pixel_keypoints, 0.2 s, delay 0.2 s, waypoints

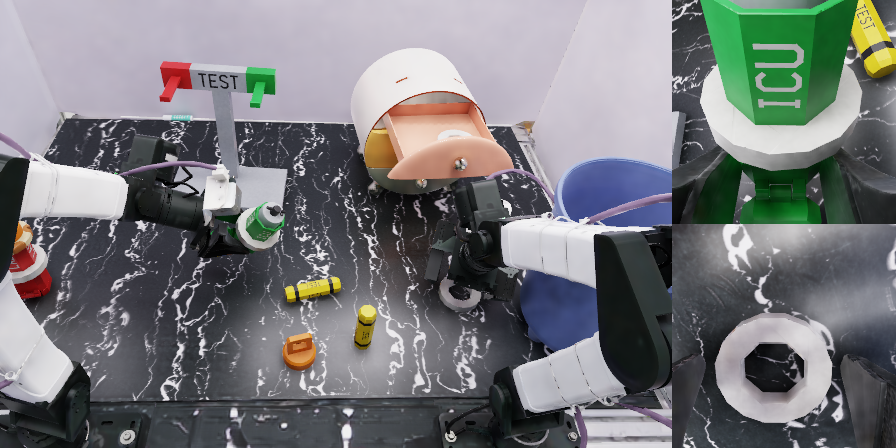R 224 103 865, 10 20 97, 96 24 -15, 86. L -153 18 825, 88 22 43, 0 89 -45, 46. Camera 708, 6 -69 -72

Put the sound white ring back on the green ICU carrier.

R635583503594580503655604502 L338492500408539503411494497
